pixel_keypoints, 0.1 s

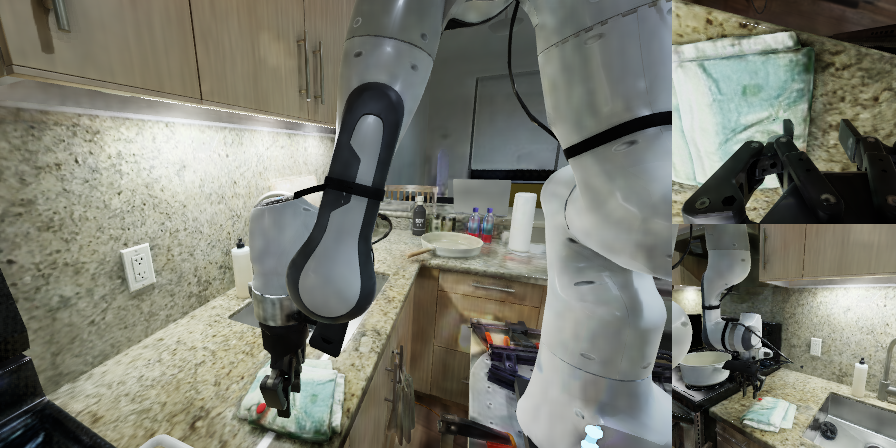R -79 299 484, 2 97 25, -21 25 -95, 45. Camera 488, -2 -97 -24

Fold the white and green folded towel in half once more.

R448691513460759506447804518
